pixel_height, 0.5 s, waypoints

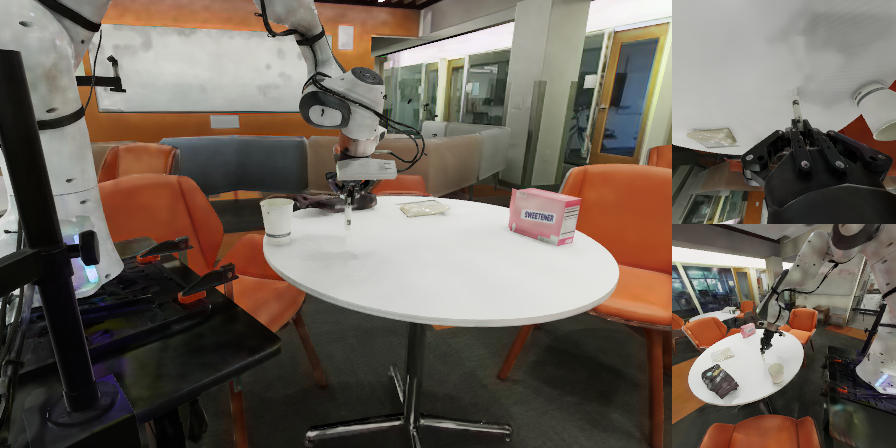R 35 256 1017, -8 88 46, -99 0 -17, 17. Camera 366, 0 30 95, 100 0 0

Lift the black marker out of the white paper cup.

R349204099501500500484
